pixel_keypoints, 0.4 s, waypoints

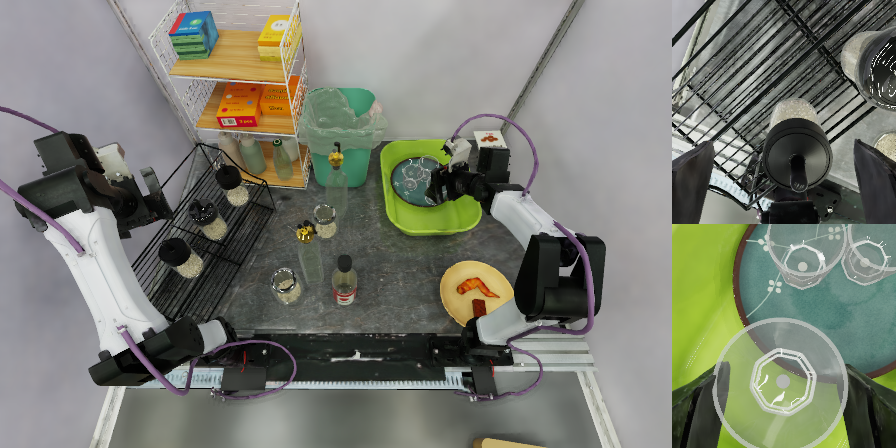R 290 -109 890, -43 -32 84, 85 -46 26, 63. L -389 -5 637, -22 0 98, 90 -39 20, 82. Camera 859, -2 -50 -86

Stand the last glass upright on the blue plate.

R634440565597428559607418546 L286496500339482501285512499
